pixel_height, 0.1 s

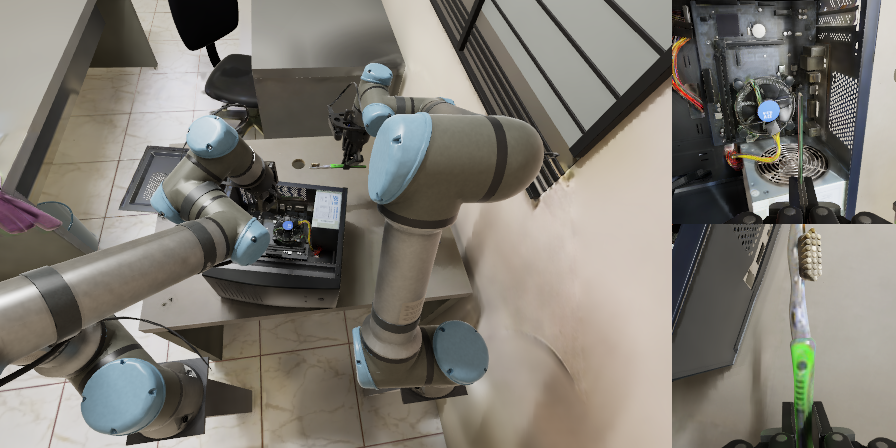R 85 808 686, -19 97 -12, -26 6 96, 14. L -111 700 479, 24 93 27, 9 -30 95, 3. Camera 980, 6 87 50, 100 -6 0

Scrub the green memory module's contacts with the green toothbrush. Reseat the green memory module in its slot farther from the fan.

R325163175496469512486 L275182290531506474498
